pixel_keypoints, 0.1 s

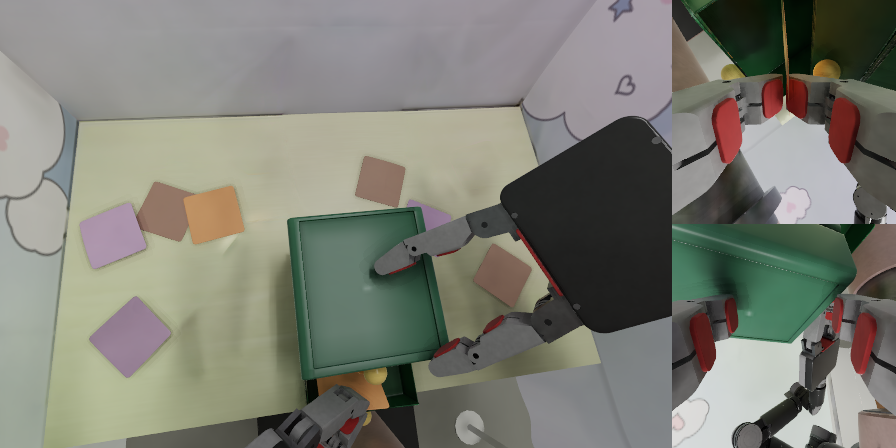R 93 105 382, -66 50 56, 44 86 -25, 106. L 34 263 473, 63 -17 76, 15 -93 -34, 9. Camera 629, 12 -27 -95

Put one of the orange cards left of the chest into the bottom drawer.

R674568500553564498604705501 L465849505523753506521771503
